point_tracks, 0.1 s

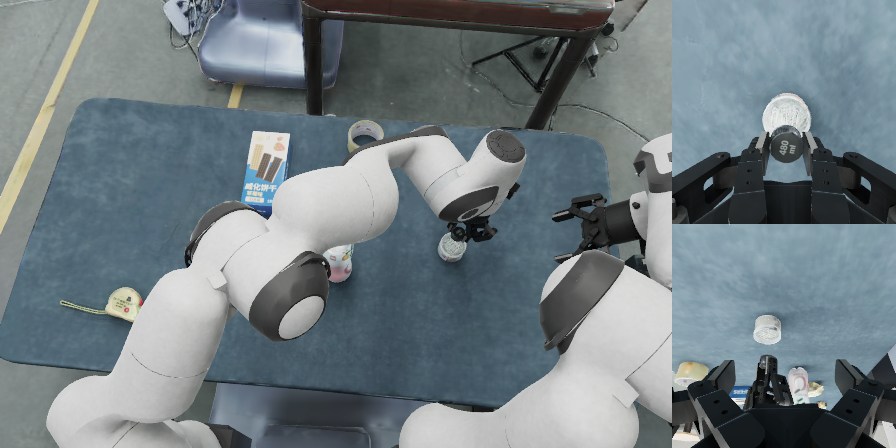R 447 30 1065, -65 26 71, -12 89 -44, 85. L 273 15 1165, -2 44 90, 72 63 -29, 28. Camera 1162, 1 -44 -90
0: (619.7, 223.0, 0.979)
1: (556.4, 215.8, 1.088)
2: (559.6, 262.7, 1.041)
10: (473.9, 205.2, 1.057)
11: (468.7, 237.9, 1.158)
12: (451.3, 223.9, 1.172)

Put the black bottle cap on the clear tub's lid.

0: (619.6, 223.1, 0.979)
1: (556.3, 215.6, 1.088)
2: (559.5, 262.7, 1.041)
10: (473.1, 206.9, 1.066)
11: (463.1, 235.2, 1.171)
12: (455.8, 229.4, 1.177)
